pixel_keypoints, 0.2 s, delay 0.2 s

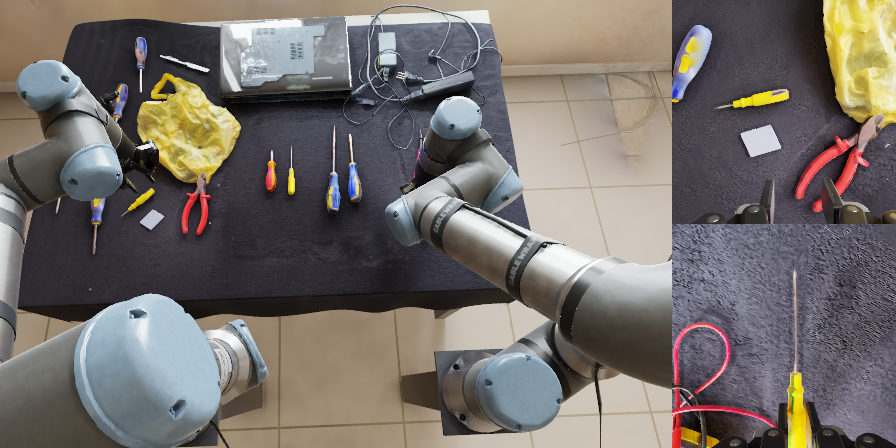R 198 -66 997, 0 35 94, -89 42 -16, 15. L -399 -86 886, 0 34 94, 82 -53 20, 36. Camera 953, 0 -35 -94

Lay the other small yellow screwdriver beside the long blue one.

R599409464592444467584451469 L279394500318428499295447501
